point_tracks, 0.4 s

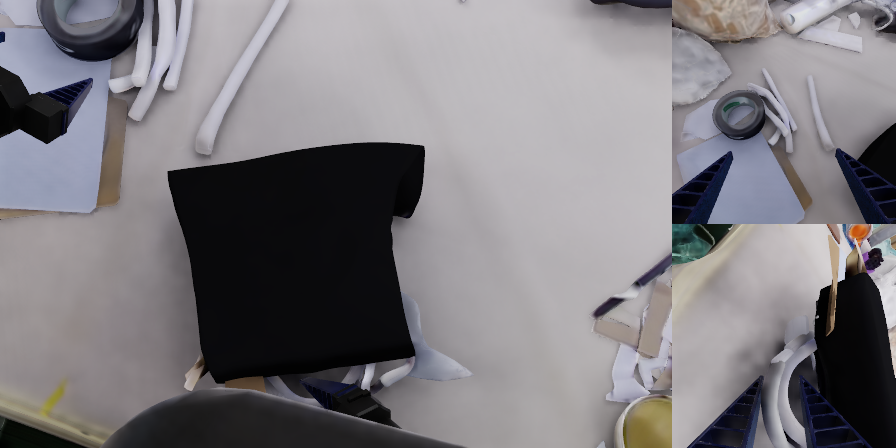R -29 182 813, -63 -31 71, -4 -90 -43, 37. L -283 -157 753, 40 -47 79, 87 46 -17, 103. Camera 872, 0 -31 -95
0: (385.6, 461.0, 0.728)
1: (309.2, 421.4, 0.825)
2: (306.3, 377.2, 0.801)
10: (-59.5, 103.4, 0.658)
11: (93.1, 87.9, 0.742)
12: (-10.4, 33.2, 0.763)

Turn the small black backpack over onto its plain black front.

0: (380.4, 458.0, 0.733)
1: (304.6, 404.5, 0.823)
2: (303.6, 389.1, 0.814)
